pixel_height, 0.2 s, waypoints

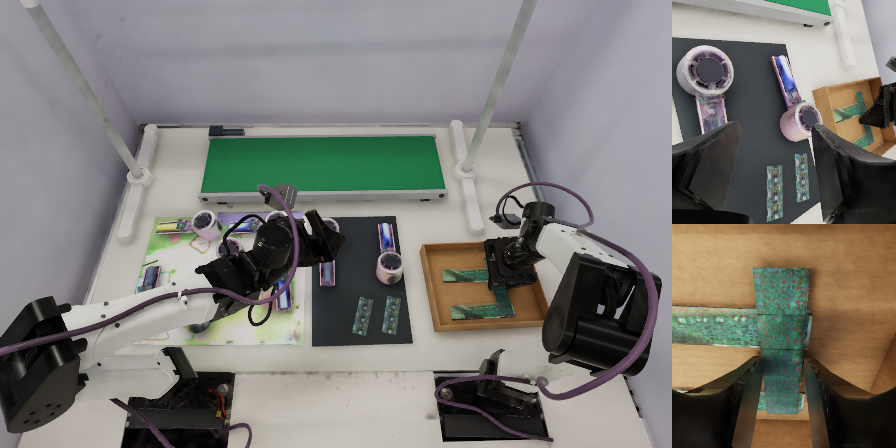R 392 833 348, -1 98 19, 100 0 6, 32. L -9 684 381, 52 37 77, 77 -60 -23, 57. Camera 851, 1 86 52, 100 -2 0

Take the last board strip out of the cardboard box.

R500283020501499500468 L326238167501501501499
